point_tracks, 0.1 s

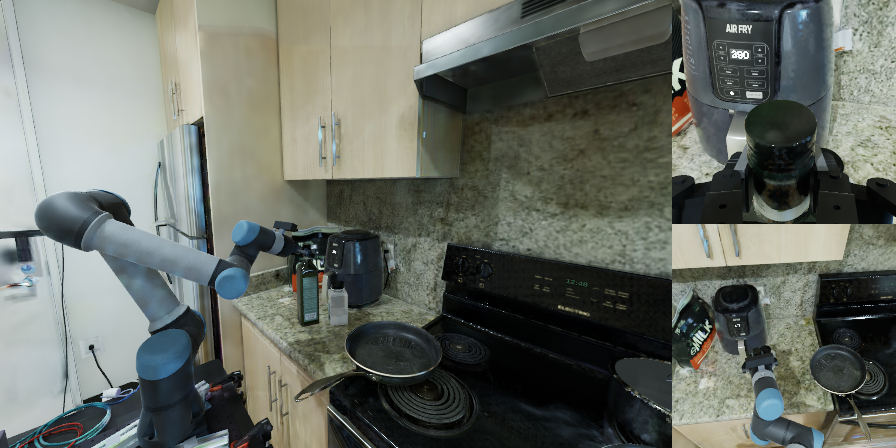R -107 114 1003, 58 31 75, 77 9 -63, 27. Camera 568, -1 -99 -15
0: (284.3, 246.4, 0.913)
1: (303.1, 253.3, 1.018)
2: (312.0, 255.4, 0.988)

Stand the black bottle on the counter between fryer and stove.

0: (306.6, 248.9, 0.877)
1: (329.7, 256.8, 0.965)
2: (333.4, 257.9, 0.950)
